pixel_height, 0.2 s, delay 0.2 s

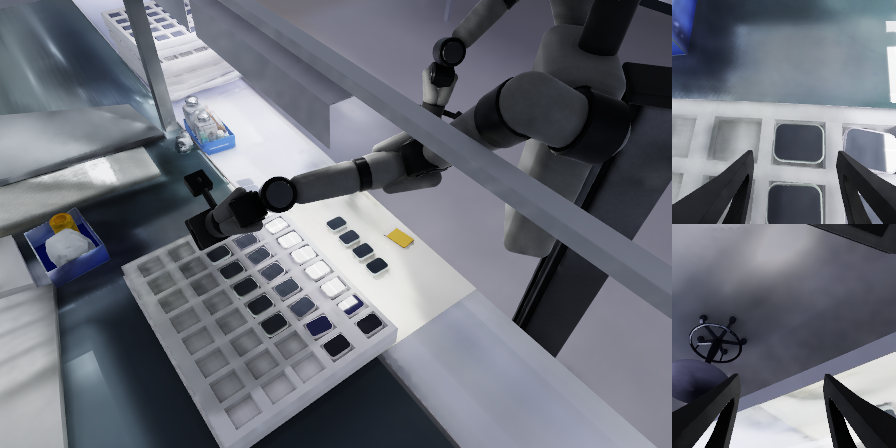R 217 750 1030, -18 98 0, 1 0 -100, 56. L -274 727 704, -49 70 52, 75 5 66, 55. Camera 846, 0 71 70, 100 0 0

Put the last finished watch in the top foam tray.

done
